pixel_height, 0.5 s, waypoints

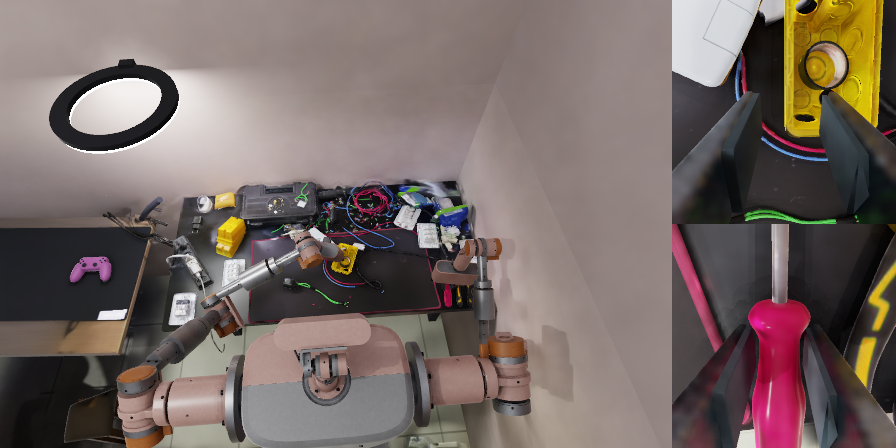R 390 1326 586, -1 100 0, 100 1 -10, 23. L -36 1255 673, 25 93 27, 94 -17 -29, 28. Camera 1353, -1 84 55, 100 1 0

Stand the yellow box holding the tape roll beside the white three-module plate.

R447289016500500499512 L330257100500500499499
